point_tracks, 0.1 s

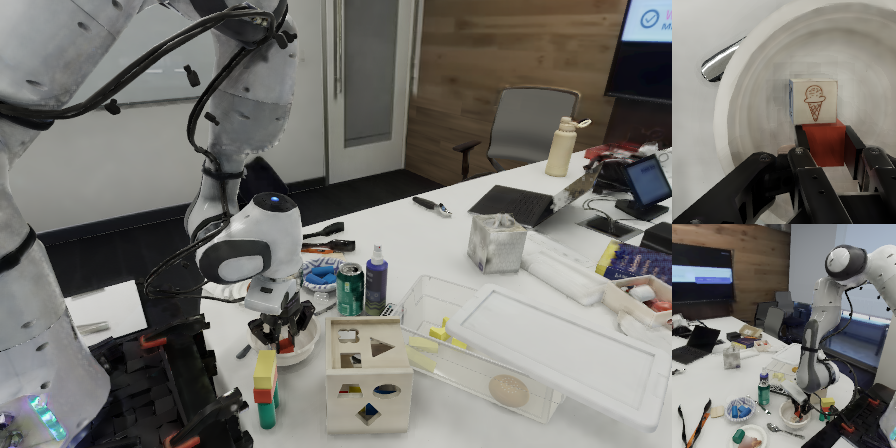R -108 249 850, -4 83 55, 87 -25 43, 29. Camera 636, -1 -90 -44
0: (281.7, 302.0, 0.783)
1: (272.8, 348.4, 0.839)
2: (294.7, 339.6, 0.860)

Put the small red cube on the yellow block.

0: (279.0, 272.0, 0.751)
1: (276.4, 319.9, 0.813)
2: (285.8, 316.4, 0.822)
